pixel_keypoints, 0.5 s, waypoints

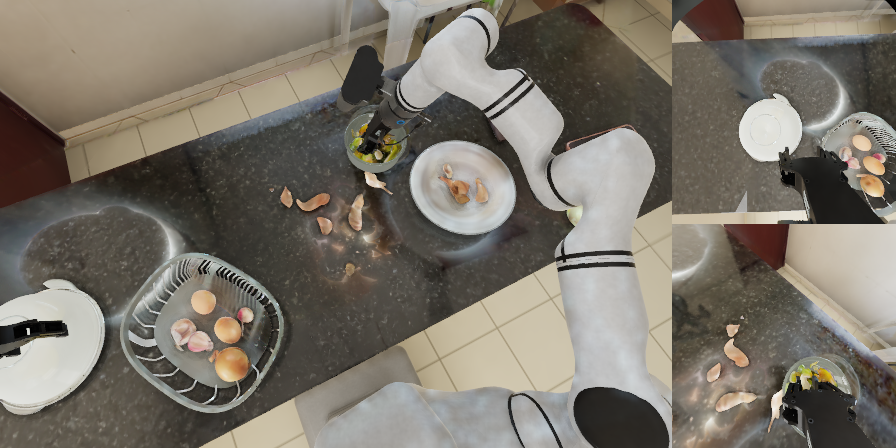R 61 -175 694, -27 12 96, 34 -92 21, 26. L -438 169 473, -7 31 95, 92 -36 18, 61. Camera 645, 0 -36 -93

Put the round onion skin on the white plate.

R555335469526389473534356475 L126679500233655501169692499
